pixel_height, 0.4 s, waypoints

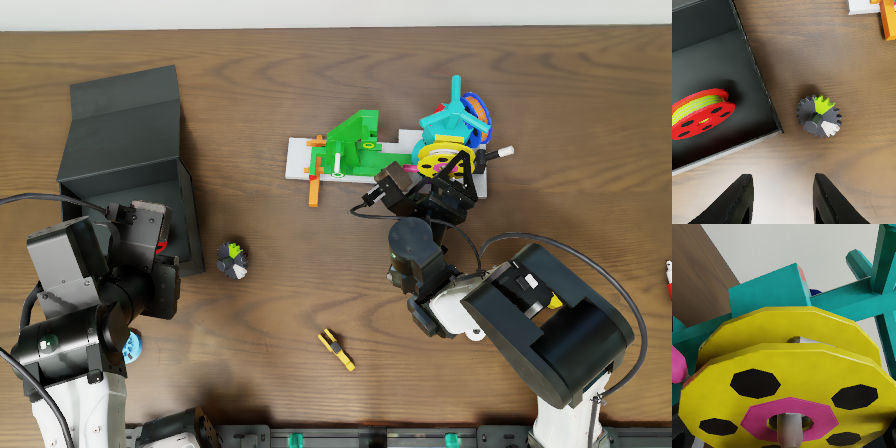R 155 780 359, 36 9 93, 37 -93 -5, 84. L -237 705 194, 9 82 56, 99 0 -17, 28. Camera 915, -2 94 33, 100 2 0

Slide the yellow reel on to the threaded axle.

R447161135500499500459 L163263210500500500501
